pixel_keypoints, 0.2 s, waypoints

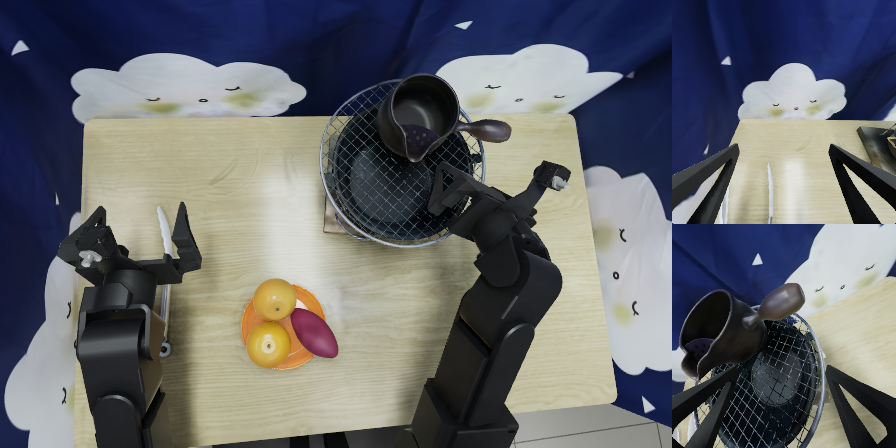R 190 -59 551, -12 -70 70, 85 30 44, 99. L -256 -14 506, -11 -87 49, 99 -6 11, 99. Camera 733, 10 -15 -98

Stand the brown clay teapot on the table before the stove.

R666533497600419500661457492
